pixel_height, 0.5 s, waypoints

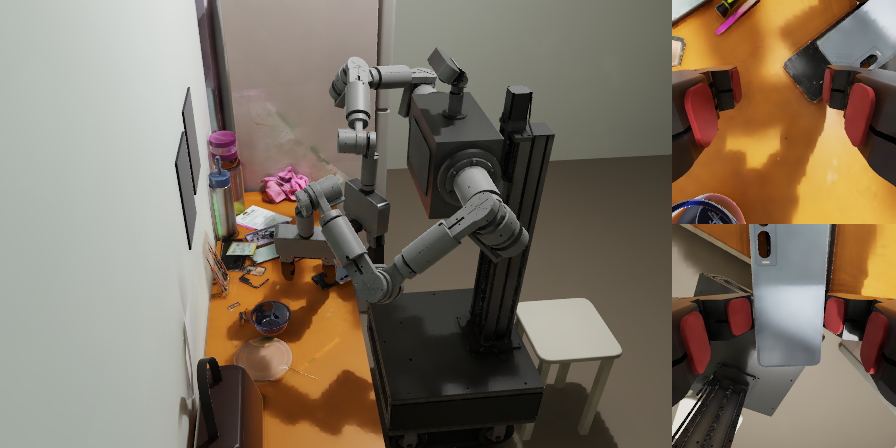R 81 1251 1588, -5 100 1, -54 -3 84, 58. L -82 1226 1509, 0 89 45, 99 5 -11, 106. Camera 1273, 0 56 83, 100 0 0

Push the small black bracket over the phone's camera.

R361266022500501501489 L312276051501499499499
